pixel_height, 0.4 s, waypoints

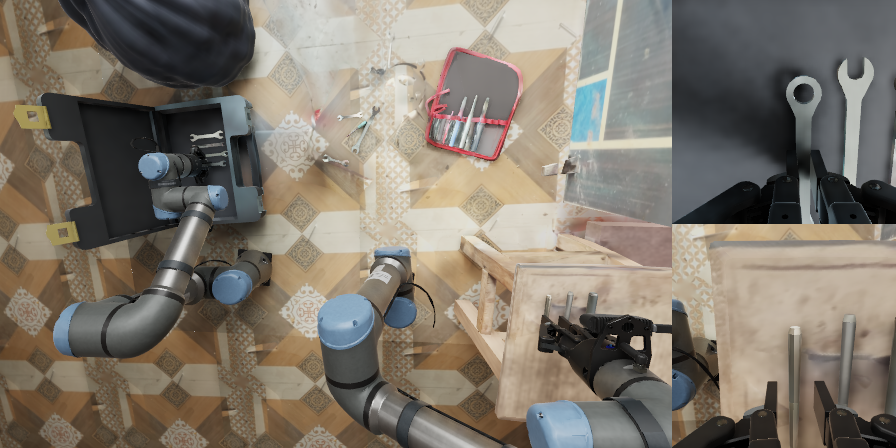R 361 620 -315, 0 100 0, 100 0 1, 26. L -618 1148 -18, 0 100 0, -9 0 100, 10. Camera 1175, -11 97 -20, 99 12 0

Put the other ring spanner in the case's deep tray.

R555323555500500500499 L209165021500500500515
